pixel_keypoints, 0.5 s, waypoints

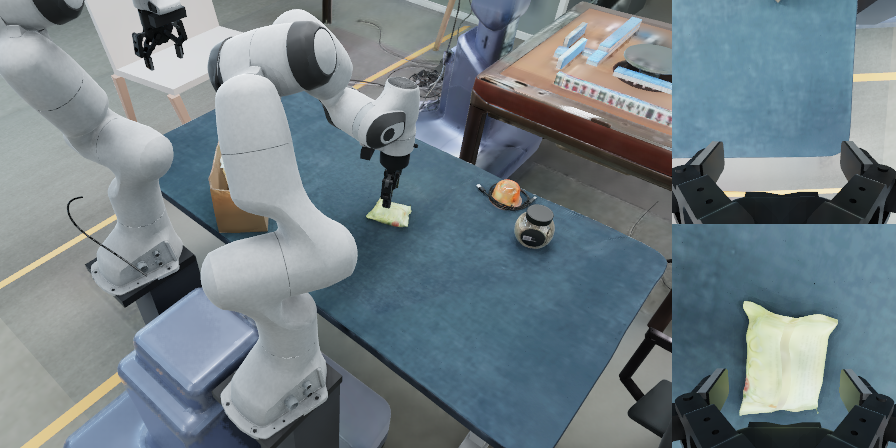R 146 -78 1413, -1 73 68, 31 -65 70, 82. L -462 -441 1437, 0 72 70, -68 51 -53, 85. Camera 998, 0 -72 -69

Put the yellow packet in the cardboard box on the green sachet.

R560404502553474505561442500 L321193500
